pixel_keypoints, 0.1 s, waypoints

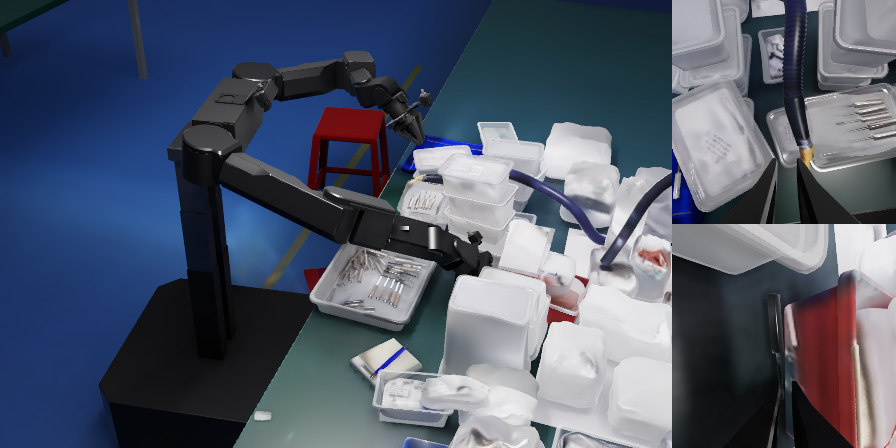R 398 152 1943, 73 51 44, 65 -33 -69, 9. L 233 -233 2151, 59 79 17, -46 50 -73, 15. Base. Camera 1248, 0 -83 -56

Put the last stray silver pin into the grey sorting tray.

R624554502650591504661586501 L559323500580380499587370502 B500500499
